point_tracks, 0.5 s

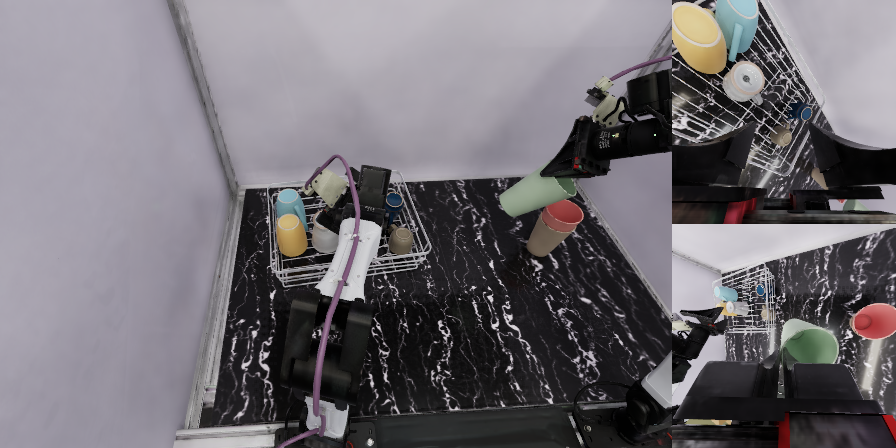R 430 -108 718, -41 -2 91, 89 21 40, 5. L 46 -36 844, -25 -23 94, 54 -84 -6, 87. Camera 836, 0 -64 -77
0: (616.3, 161.8, 0.608)
1: (545.3, 168.5, 0.713)
2: (553.2, 171.8, 0.723)
10: (373.1, 219.6, 0.731)
11: (367.8, 189.4, 0.840)
12: (343.3, 227.7, 0.847)

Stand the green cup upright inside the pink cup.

0: (627.2, 162.6, 0.650)
1: (578.8, 172.5, 0.770)
2: (588.1, 171.5, 0.769)
10: (365.7, 216.6, 0.817)
11: (342.0, 201.5, 0.931)
12: (318.0, 229.4, 0.878)
